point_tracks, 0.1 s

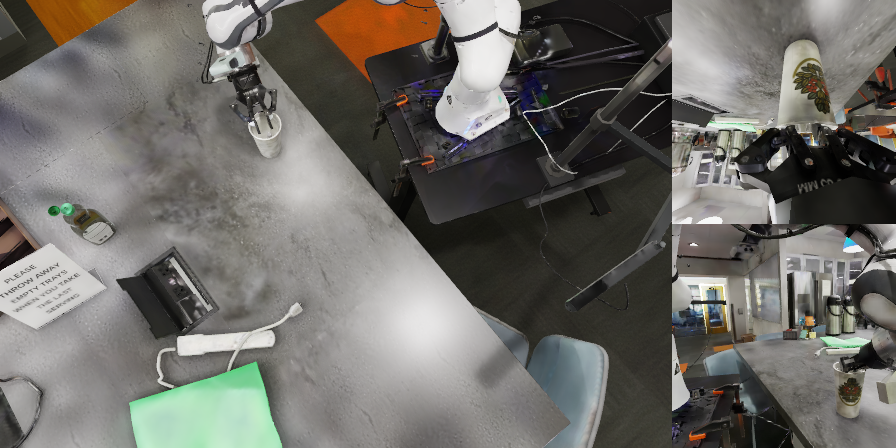R -199 -268 1434, 31 88 37, 92 -38 13, 32. Camera 1429, 1 -30 -95
0: (248.0, 84.7, 1.389)
1: (255.3, 130.4, 1.430)
2: (272.7, 123.8, 1.437)

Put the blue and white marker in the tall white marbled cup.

0: (245.3, 74.0, 1.362)
1: (253.0, 120.9, 1.403)
2: (270.9, 114.1, 1.409)
